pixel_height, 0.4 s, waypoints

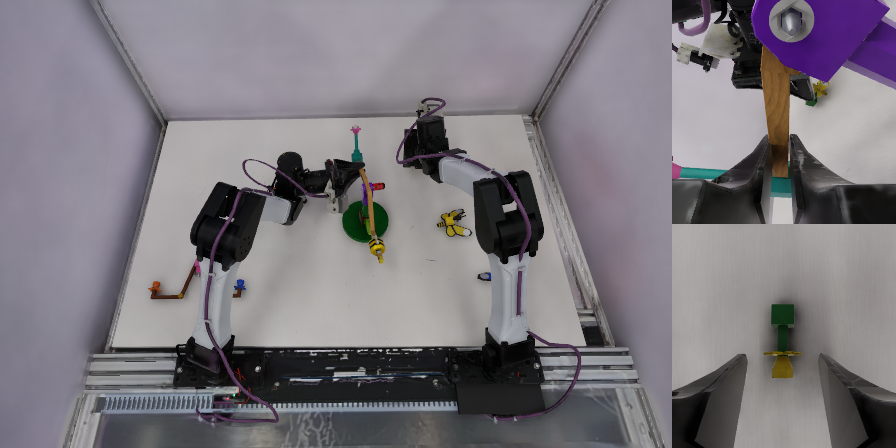R 205 920 713, 1 63 77, 100 0 -1, 56. L 36 840 613, 99 1 16, 7 89 -46, 12. Camera 968, -3 88 48, 100 3 0

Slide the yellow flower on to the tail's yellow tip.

R419155046501499499501 L361170127500501500488
